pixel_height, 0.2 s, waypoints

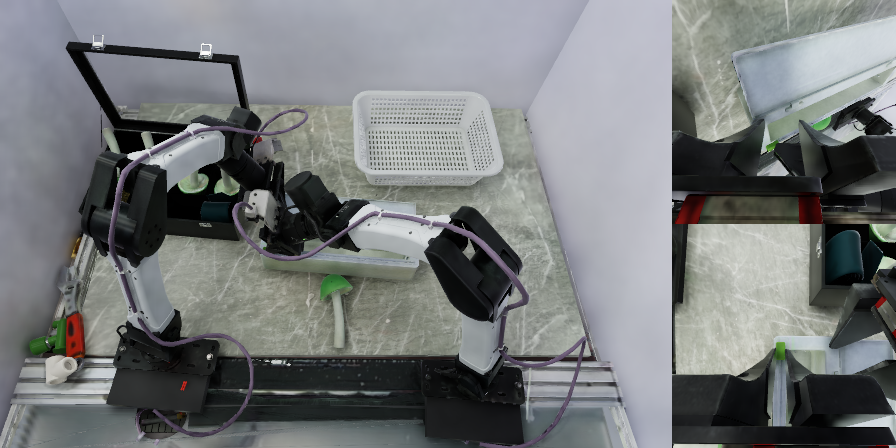R -119 838 424, -80 59 7, 7 -2 100, 11. L -110 840 503, 50 86 -5, 86 -50 -6, 44. Camera 939, 2 87 50, 100 -2 0

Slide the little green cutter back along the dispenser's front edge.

R267245102505500502489 L274217085500501505501
